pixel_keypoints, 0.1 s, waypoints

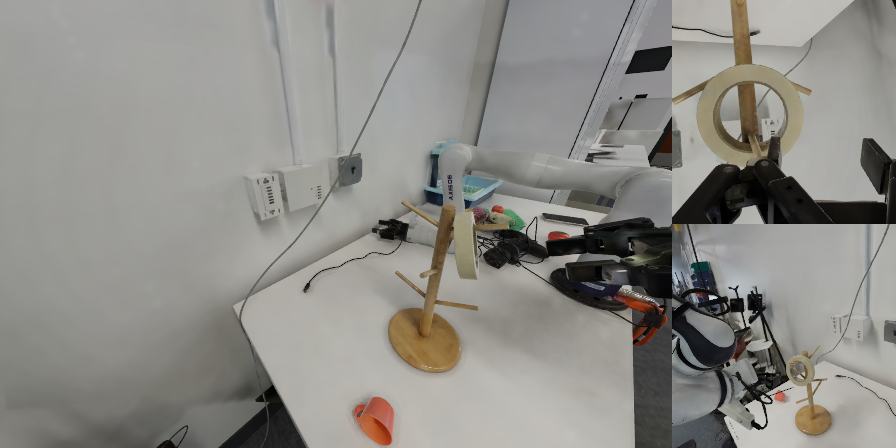R 284 43 266, -82 19 54, -47 32 -82, 61. Camera 499, -5 -89 -45

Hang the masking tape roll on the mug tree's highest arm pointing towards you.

R891526473724526470755568475
